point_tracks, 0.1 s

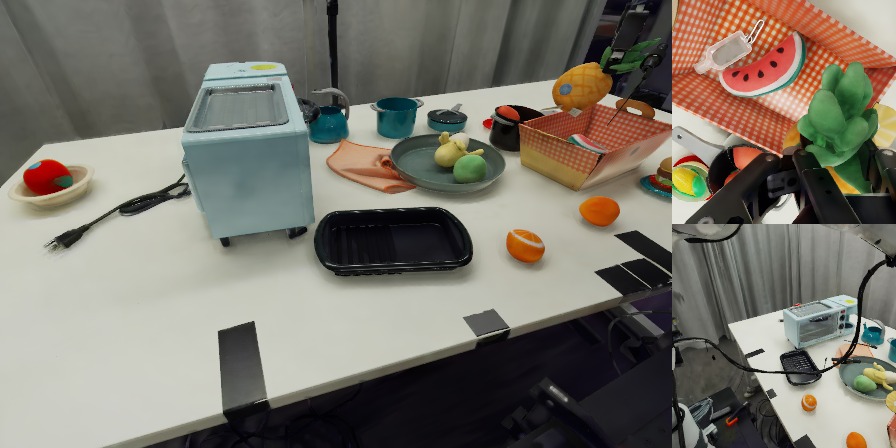R 512 -295 610, 2 80 60, -56 51 -65, 34. Camera 388, -3 -79 -62
0: (648.3, -15.2, 0.538)
1: (612.4, 62.1, 0.628)
2: (611.9, 67.7, 0.593)

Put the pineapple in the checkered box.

0: (628.3, 20.7, 0.580)
1: (597.9, 90.3, 0.658)
2: (597.5, 92.8, 0.645)
